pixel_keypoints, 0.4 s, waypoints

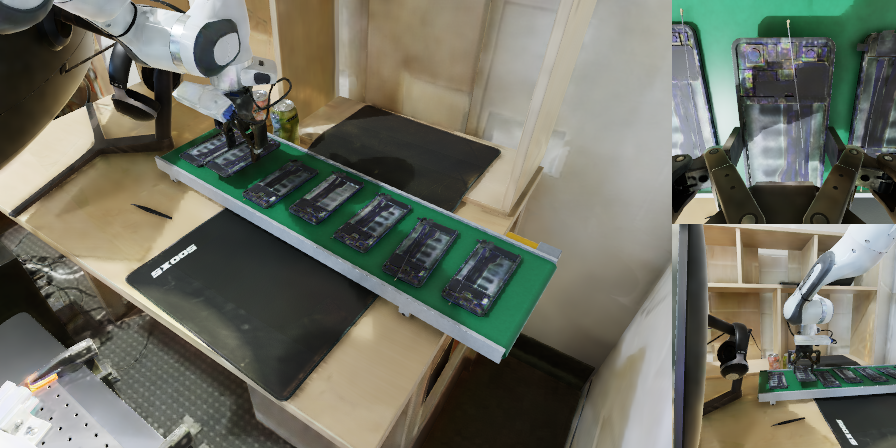R -203 -156 1016, -1 74 67, 77 44 -46, 76. Camera 646, -1 -74 -67

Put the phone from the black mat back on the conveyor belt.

R406333529405399516422412536
